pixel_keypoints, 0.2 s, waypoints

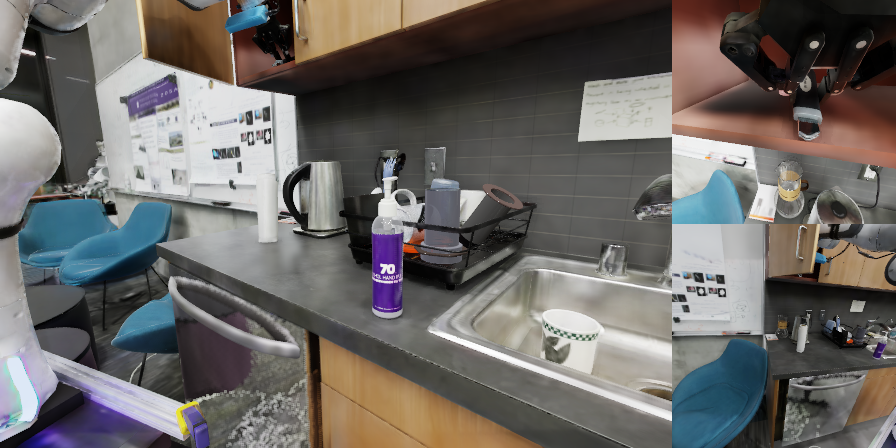R -166 -523 1033, 36 60 72, 87 7 -49, 33. Camera 240, -3 -98 -19

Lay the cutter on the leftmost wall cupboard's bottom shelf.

R432205509449263500454262516
